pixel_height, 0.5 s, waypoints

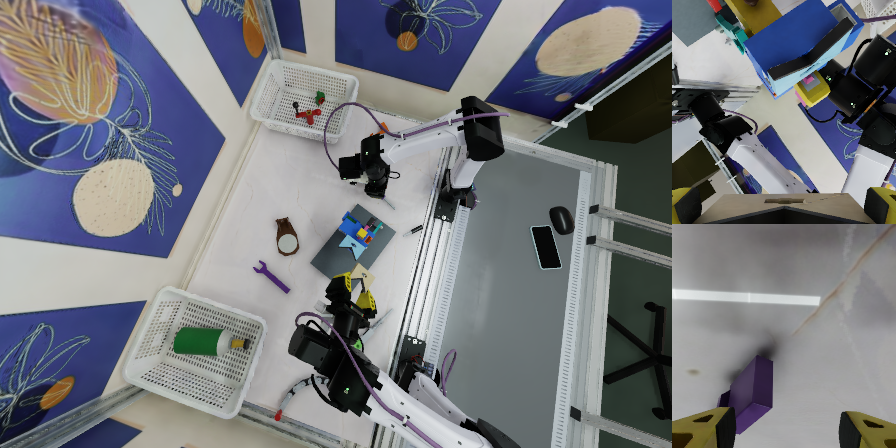R 149 802 323, 25 97 4, 22 -9 97, 40. L 46 612 -5, 26 45 85, -65 -57 50, 67. Camera 847, -1 97 23, 100 1 0

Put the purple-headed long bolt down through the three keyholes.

R381190057502541525499 L356283235500500500459
